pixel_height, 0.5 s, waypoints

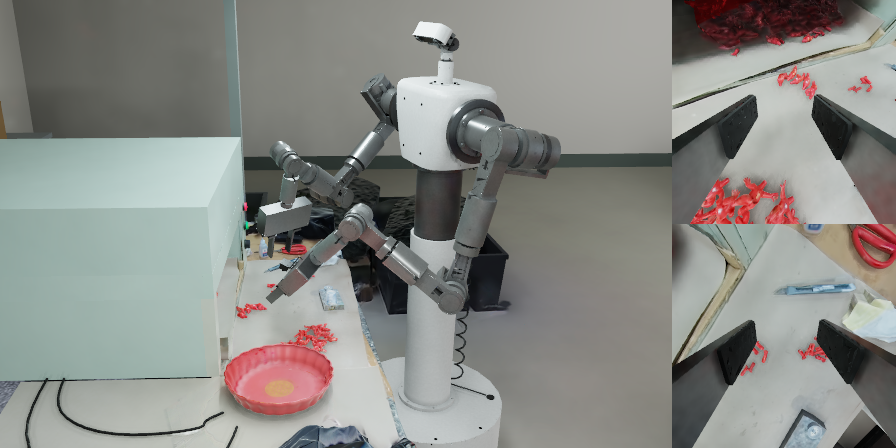R -180 778 1888, -18 95 26, 79 -2 61, 59. L -161 777 1586, -63 71 33, 36 -11 92, 52. Camera 878, 0 34 94, 100 0 0

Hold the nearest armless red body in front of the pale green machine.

R277254099501514501498 L272288100501507508496
